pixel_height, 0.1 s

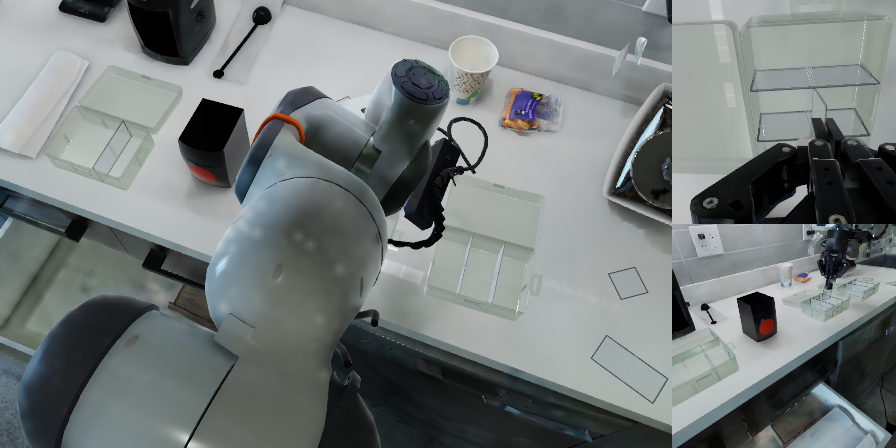R 27 862 462, -19 98 7, -40 -1 -92, 1. Camera 962, 0 89 45, 100 0 0

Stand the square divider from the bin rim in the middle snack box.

R353211099498495498499
